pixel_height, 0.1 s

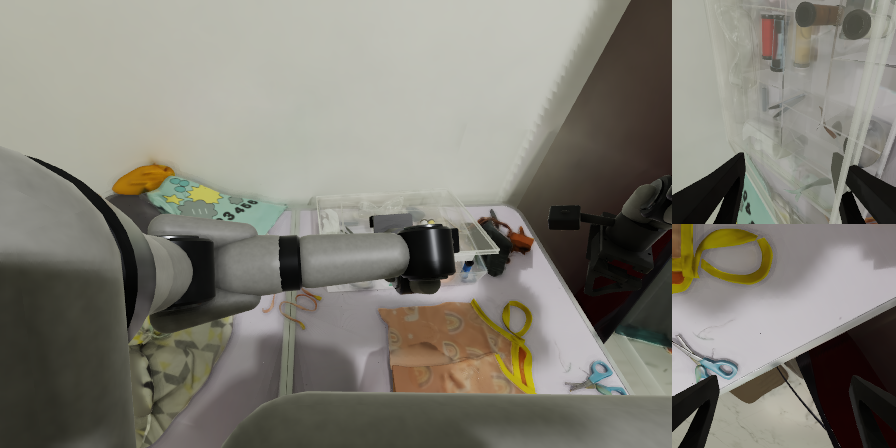R 451 467 341, -1 100 0, 50 0 87, 83. L 96 480 419, -6 71 70, 8 71 -70, 55. Base. Camera 607, 1 72 70, 100 -1 0

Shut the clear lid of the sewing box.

R593272140500500500501 L382253106498499501501 B500500500
